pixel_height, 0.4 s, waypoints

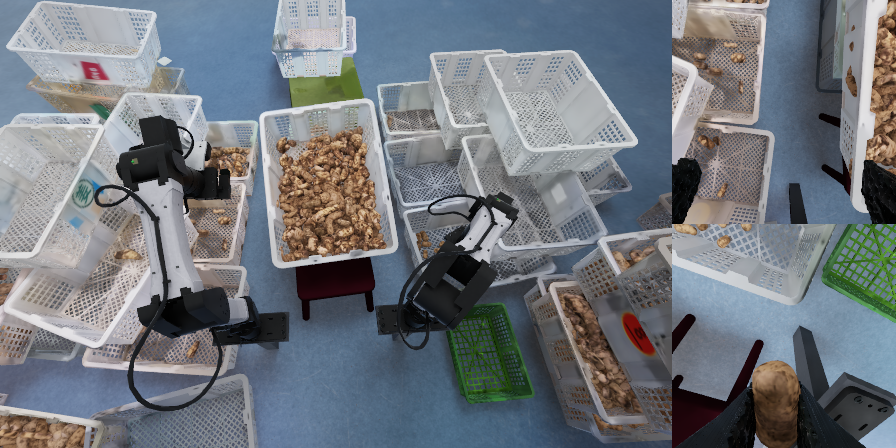R 315 818 323, -5 100 -3, 50 0 -87, 23. L -318 607 423, -3 90 43, 100 1 5, 94. Camera 1214, -2 88 47, 100 2 0

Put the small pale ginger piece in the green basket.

R479301286496515491477 L209190607
